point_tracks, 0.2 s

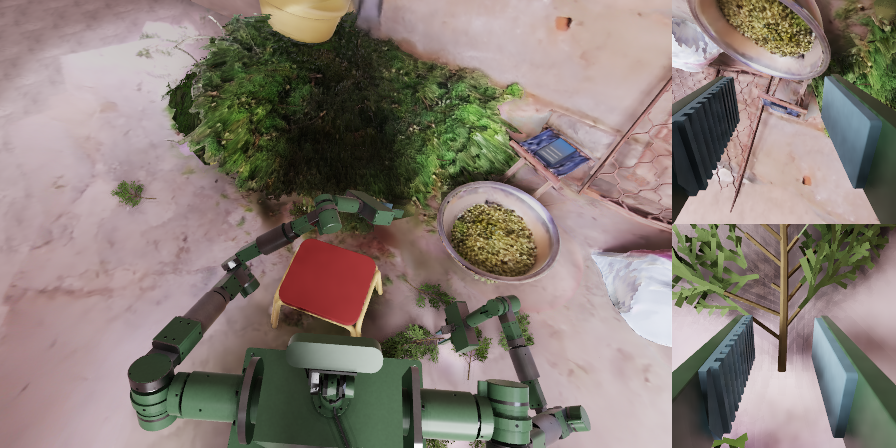R 379 408 1392, -37 55 75, -11 -83 55, 31. L 183 -44 1225, 77 6 64, -55 -45 71, 45. Camera 1405, 2 -55 -84
0: (461.9, 326.0, 1.302)
1: (443.4, 344.8, 1.378)
2: (439.7, 330.7, 1.406)
10: (366.7, 206.8, 1.149)
11: (387.4, 206.0, 1.248)
12: (400.8, 214.6, 1.202)

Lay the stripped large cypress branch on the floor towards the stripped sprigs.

0: (461.7, 326.0, 1.301)
1: (443.4, 344.9, 1.378)
2: (439.7, 330.7, 1.406)
10: (368.2, 207.7, 1.146)
11: (388.8, 206.8, 1.245)
12: (402.3, 215.5, 1.199)
